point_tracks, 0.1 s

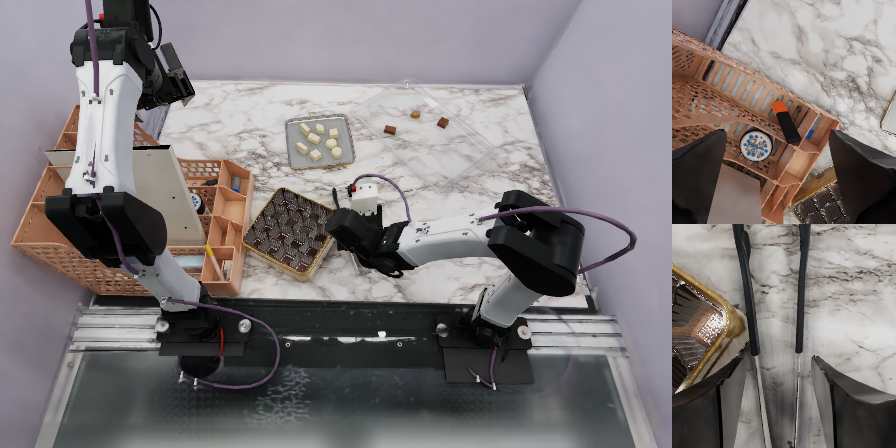R 44 13 902, -15 -41 90, 99 -12 11, 52. L -354 -238 750, -33 -12 94, 87 -44 25, 86. Camera 839, 0 -48 -88
0: (365.4, 253.4, 0.794)
1: (339.6, 231.2, 0.898)
2: (368.8, 227.5, 0.906)
10: (151.8, 92.8, 0.638)
11: (185.3, 95.9, 0.763)
12: (133.5, 114.9, 0.737)

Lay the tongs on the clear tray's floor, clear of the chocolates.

0: (362.2, 255.1, 0.808)
1: (338.3, 234.7, 0.915)
2: (367.2, 230.6, 0.920)
10: (151.9, 92.7, 0.638)
11: (185.3, 96.0, 0.763)
12: (133.7, 114.9, 0.737)
